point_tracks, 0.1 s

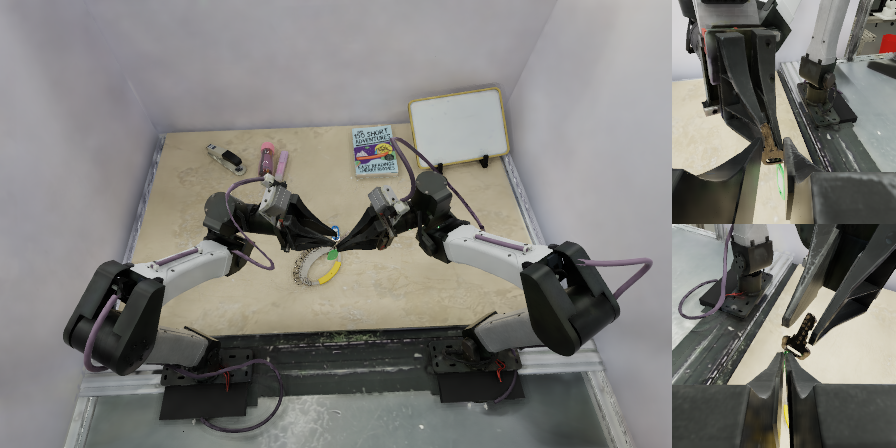R 14 44 721, -93 33 -18, -37 -86 36, 2. L -13 24 697, 98 10 -18, -18 84 -52, 16. Camera 879, -1 -52 -86
0: (395.5, 226.1, 0.743)
1: (344.7, 250.1, 0.717)
2: (340.7, 240.7, 0.725)
10: (272.0, 229.7, 0.718)
11: (327.8, 244.2, 0.687)
12: (331.4, 228.4, 0.706)

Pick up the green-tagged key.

0: (395.6, 226.2, 0.743)
1: (344.6, 249.8, 0.717)
2: (340.9, 241.2, 0.725)
10: (272.1, 229.7, 0.718)
11: (327.6, 245.5, 0.686)
12: (331.7, 227.2, 0.708)
